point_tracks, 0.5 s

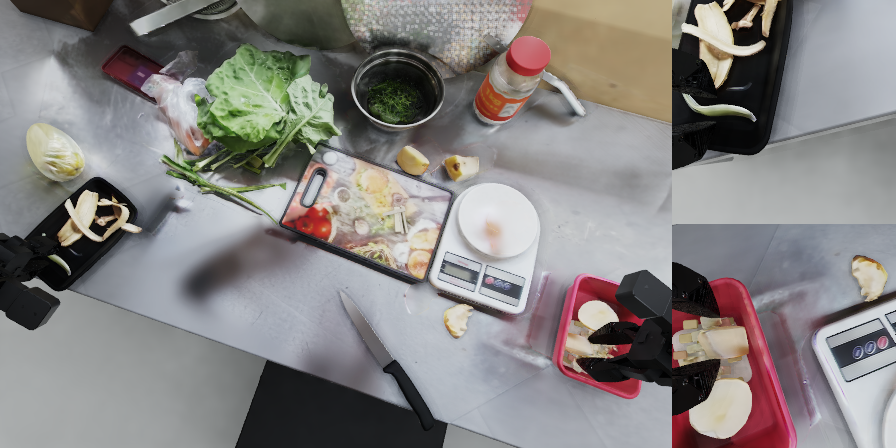R 434 219 687, -20 31 93, 64 -68 36, 42. L -547 62 758, -12 1 99, -58 81 -8, 24. Camera 771, 0 -30 -95
0: (653.2, 350.6, 0.576)
1: (580.3, 366.0, 0.676)
2: (595.2, 337.2, 0.698)
10: (3.4, 262.2, 0.639)
11: (41.1, 266.3, 0.757)
12: (55.7, 247.4, 0.760)

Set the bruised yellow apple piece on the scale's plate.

0: (669.3, 348.6, 0.550)
1: (591.0, 364.5, 0.651)
2: (606.2, 334.5, 0.673)
10: (-9.8, 258.9, 0.613)
11: (34.1, 266.6, 0.730)
12: (48.9, 246.2, 0.734)
